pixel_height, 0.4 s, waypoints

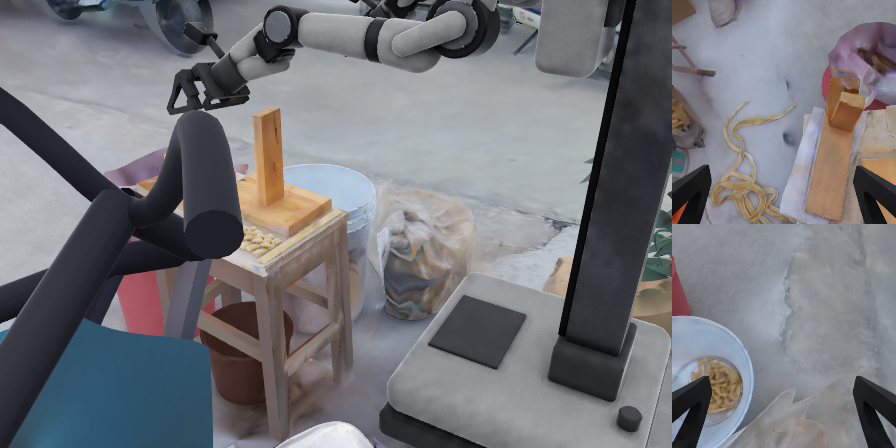R 46 458 1635, -57 67 48, 46 -22 86, 89. L -253 434 1153, -73 63 26, 50 24 84, 89. Base. Camera 691, 0 50 86, 100 0 0

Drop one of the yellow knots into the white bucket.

R355083135500500500500 L197158159500500500499 B500500500
